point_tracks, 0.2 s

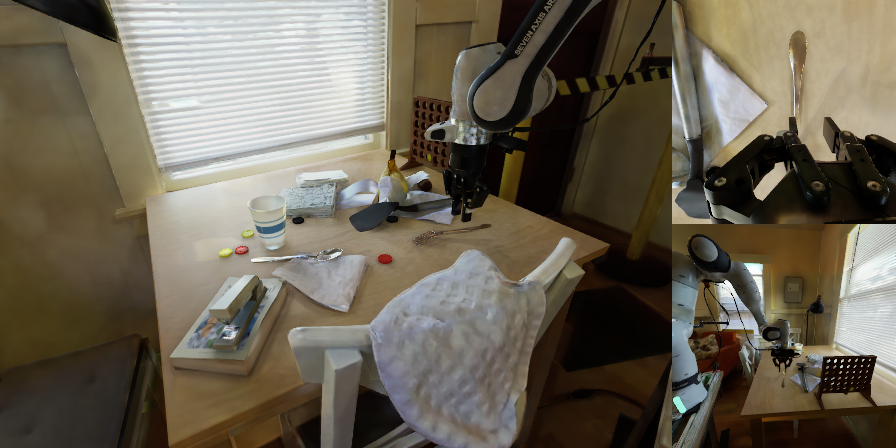R 288 -24 823, 6 88 46, 32 42 -85, 34. Camera 441, -6 -88 -47
0: (467.1, 163.2, 0.767)
1: (454.2, 208.9, 0.846)
2: (468.8, 218.3, 0.800)

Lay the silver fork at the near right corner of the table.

0: (463.9, 162.6, 0.775)
1: (451.3, 207.8, 0.854)
2: (465.4, 217.1, 0.808)
